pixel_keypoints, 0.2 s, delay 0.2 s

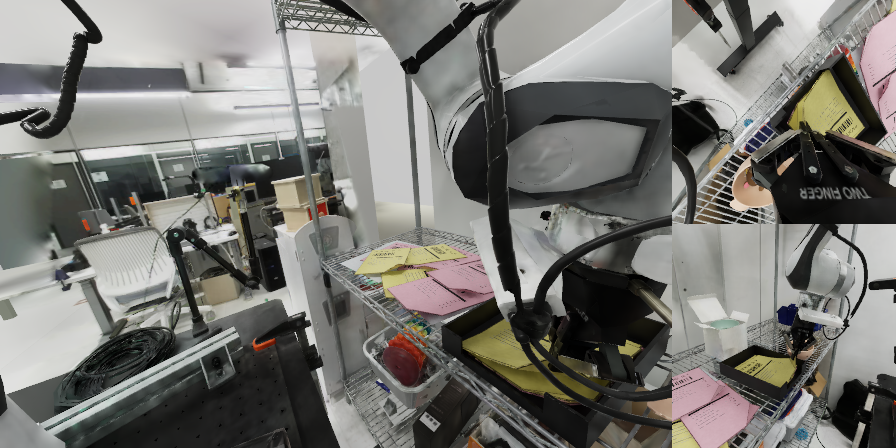R 273 167 285, 18 87 46, 28 -49 82, 2. Camera 342, -16 -96 -23

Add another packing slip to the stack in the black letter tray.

R762622519733733530725711516
